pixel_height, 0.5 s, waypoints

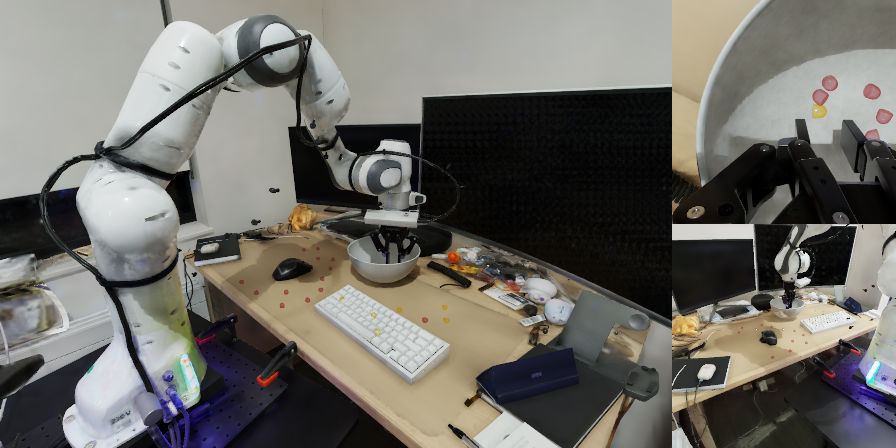R 152 449 904, 0 100 0, -94 0 35, 31. Camera 503, -1 34 94, 100 4 0

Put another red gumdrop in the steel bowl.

R357227138501500500501
